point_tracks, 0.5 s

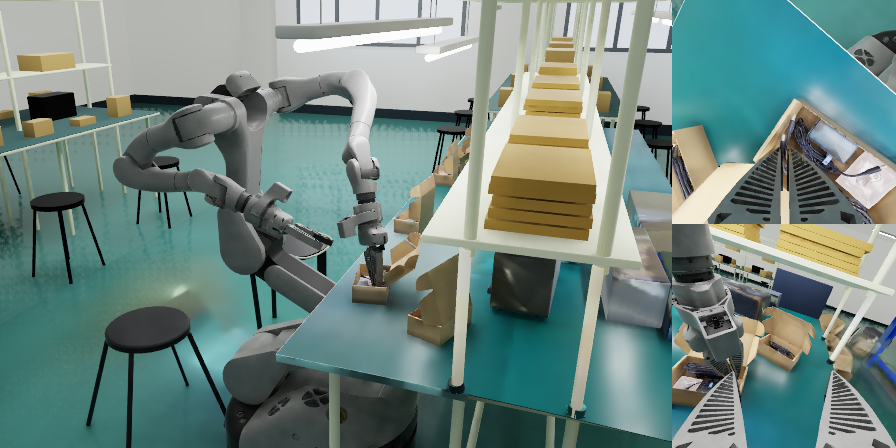R -32 55 1633, 88 45 -17, -21 4 -98, 119. L 120 175 1743, 13 99 4, -40 2 92, 6. Camera 814, 0 -94 -34
0: (286.3, 224.3, 1.653)
1: (329.7, 242.1, 1.701)
2: (318.2, 245.9, 1.565)
10: (371.6, 243.1, 1.738)
11: (374.9, 283.4, 1.755)
12: (379.0, 284.1, 1.731)

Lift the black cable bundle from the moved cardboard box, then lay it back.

10: (372.6, 218.5, 1.712)
11: (376.7, 259.6, 1.726)
12: (379.9, 259.9, 1.707)
